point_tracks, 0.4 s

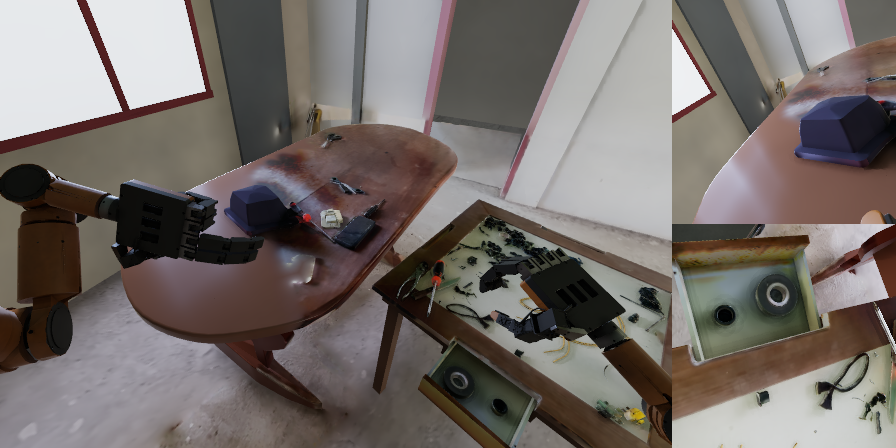R 353 173 644, -39 57 73, -22 71 -67, 54, tips -96 -74 149, -107 -130 155, -82 -146 151, -37 -90 42, -19 -109 35. L -313 16 693, 1 -9 100, 96 -29 -4, 151, tips -94 46 167, -183 208 115, -160 232 110, -37 91 42, -19 109 35. Base. Camera 739, 1 -80 -60
0: (545.0, 279.1, 0.557)
1: (493.2, 288.0, 0.668)
2: (498.3, 317.8, 0.619)
3: (-0.096, -0.074, 0.149)
4: (-0.107, -0.130, 0.155)
5: (-0.082, -0.146, 0.151)
6: (-0.037, -0.090, 0.042)
7: (-0.019, -0.109, 0.035)
10: (176.8, 237.7, 0.574)
11: (238.5, 220.3, 0.690)
12: (171.2, 241.4, 0.696)
13: (-0.094, 0.046, 0.167)
14: (-0.183, 0.208, 0.115)
15: (-0.160, 0.232, 0.110)
16: (-0.037, 0.091, 0.042)
17: (-0.019, 0.109, 0.035)
base: (0.000, 0.000, 0.000)

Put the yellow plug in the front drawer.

0: (594.0, 299.1, 0.610)
1: (559.2, 313.1, 0.718)
2: (549.1, 332.1, 0.679)
3: (-0.095, -0.074, 0.149)
5: (-0.081, -0.145, 0.151)
6: (-0.038, -0.091, 0.042)
10: (176.8, 237.6, 0.574)
11: (238.6, 220.2, 0.690)
12: (171.2, 241.3, 0.696)
14: (-0.183, 0.207, 0.115)
